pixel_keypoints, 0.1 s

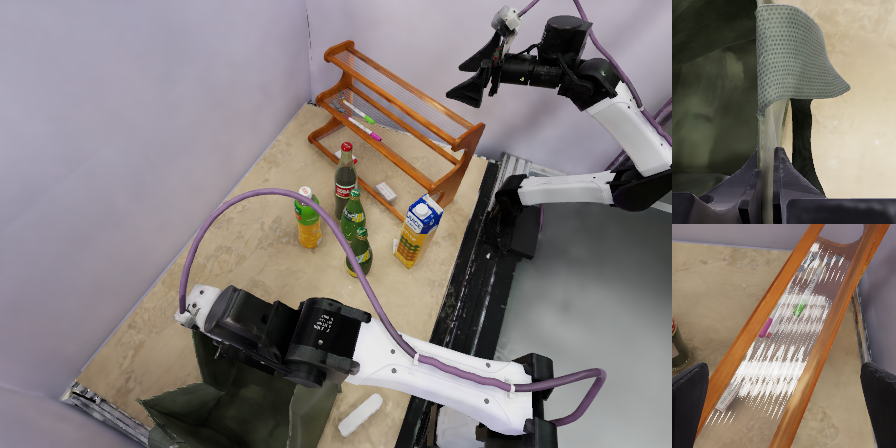R 275 -327 797, -88 -27 39, 43 -80 41, 90. L -129 199 584, -56 22 80, 32 -84 45, 4. Camera 874, 0 -56 -83

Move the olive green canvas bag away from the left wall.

R679292500614307500628260500 L455660461424647467419665470
